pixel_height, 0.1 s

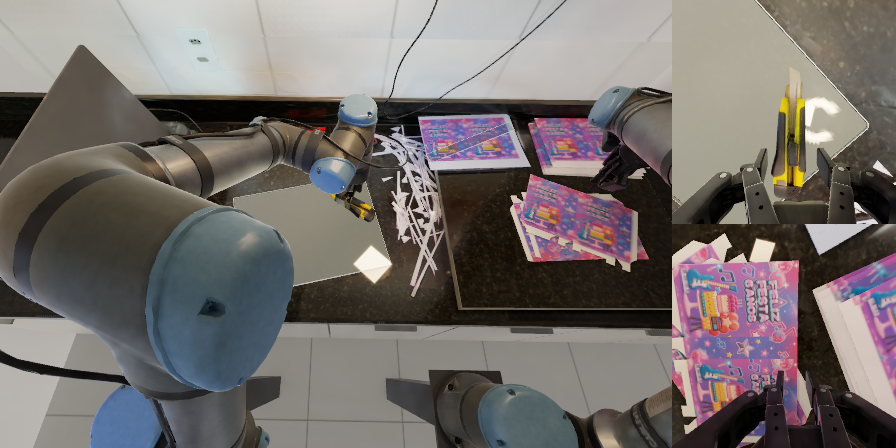R 709 671 451, 0 100 -1, 44 1 90, 28. L 48 723 440, 0 100 -1, 53 0 85, 60. Camera 771, 0 90 44, 100 0 0

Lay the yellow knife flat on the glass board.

R617169165501500500500 L352202026500500500501
